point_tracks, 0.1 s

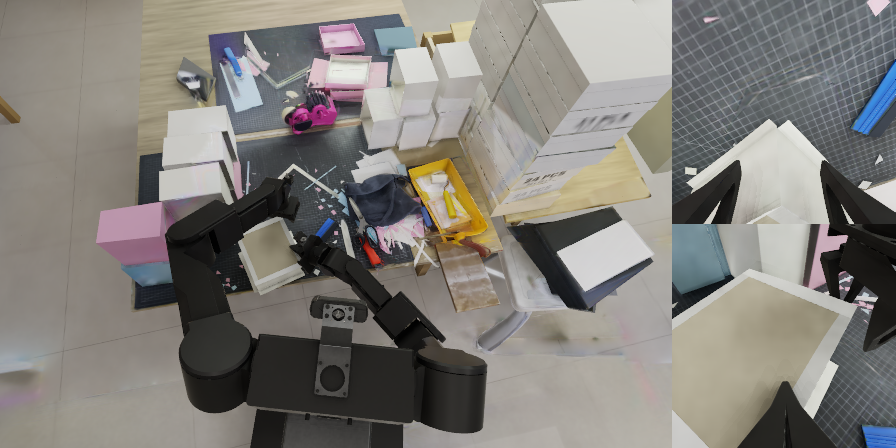R -133 75 1263, -76 -20 61, 51 -77 39, 0. L -168 -20 1334, 5 50 87, 97 19 -16, 59. Camera 1266, 2 -46 -89
0: (321.8, 257.8, 1.189)
1: (291.2, 250.7, 1.259)
2: (294.8, 245.6, 1.267)
10: (278.2, 197.6, 1.230)
11: (296.1, 220.0, 1.328)
12: (273.3, 215.6, 1.341)

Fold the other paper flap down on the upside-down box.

0: (322.0, 259.7, 1.195)
1: (291.9, 253.2, 1.267)
2: (295.5, 248.2, 1.274)
10: (277.6, 197.4, 1.219)
11: (296.0, 220.3, 1.316)
12: (273.0, 215.8, 1.330)
